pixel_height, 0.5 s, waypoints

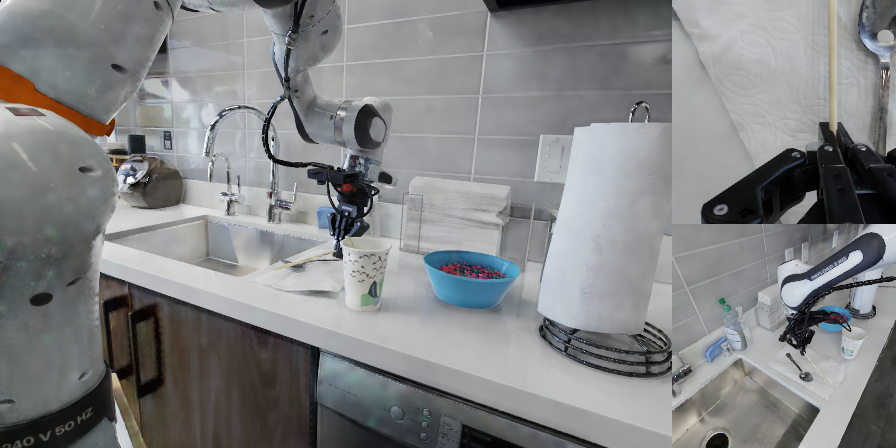R 15 255 839, -22 96 -18, -58 2 81, 5. Camera 294, 1 22 98, 100 -3 0

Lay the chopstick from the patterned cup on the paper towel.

R341261019500499504495
